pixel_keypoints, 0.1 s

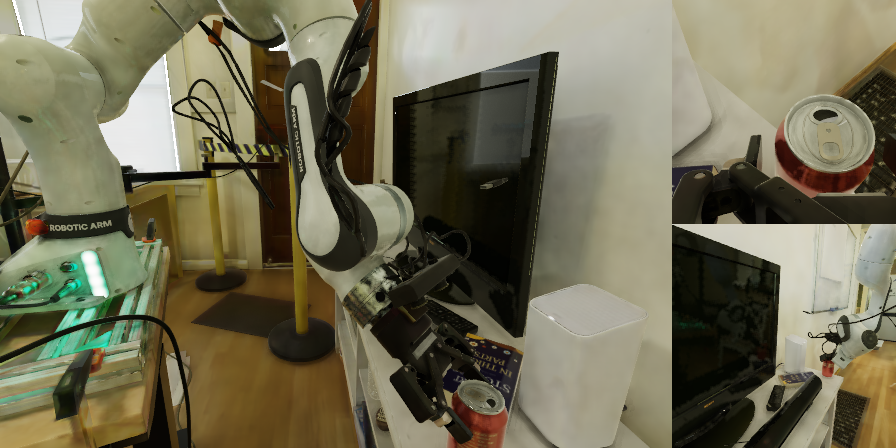R 180 239 405, 63 69 -36, -63 19 -75, 88. Camera 433, 0 -96 -27

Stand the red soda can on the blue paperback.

R576675506655754503630835514
